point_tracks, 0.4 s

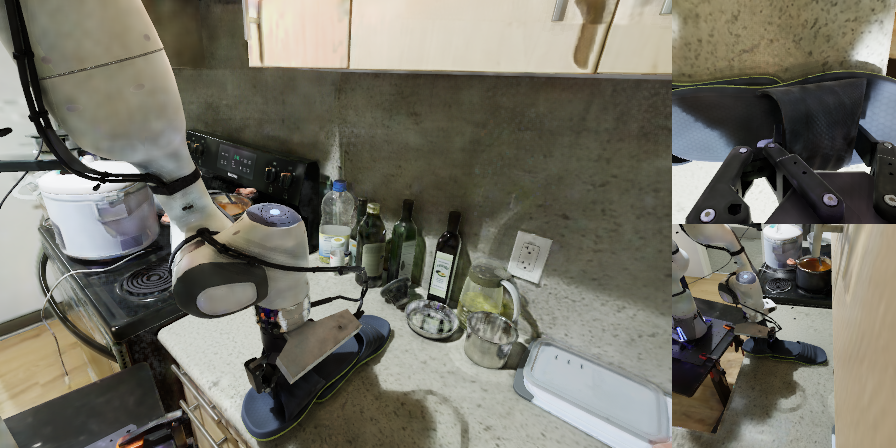R -86 283 603, 0 87 49, -72 34 -60, 69. Camera 574, 3 -91 -41
0: (283.6, 333.5, 0.544)
1: (307.4, 365.6, 0.630)
2: (267.9, 396.3, 0.577)

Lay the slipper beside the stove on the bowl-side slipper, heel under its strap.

0: (280.6, 313.3, 0.523)
1: (310.1, 346.7, 0.614)
2: (260.2, 383.7, 0.549)
